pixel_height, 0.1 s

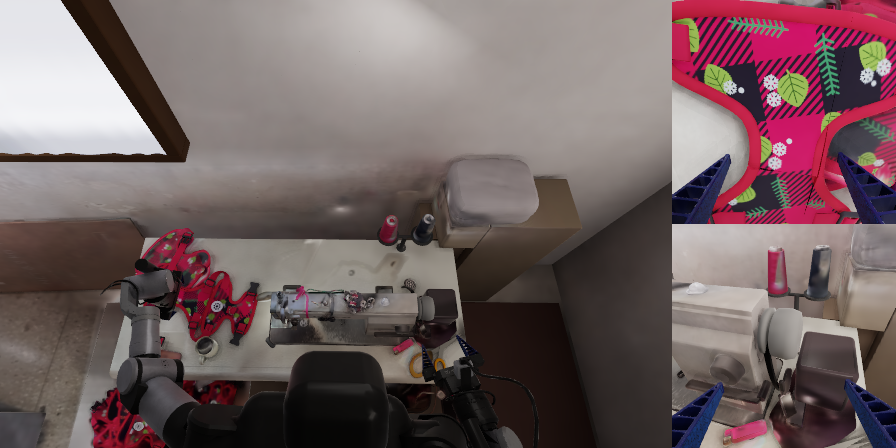R 285 1096 171, -24 30 92, 97 0 25, 103. L -574 1259 352, -16 98 15, 14 -13 98, 96. Camera 1297, -1 89 45, 100 1 0

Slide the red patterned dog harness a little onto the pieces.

L178298033502499497496
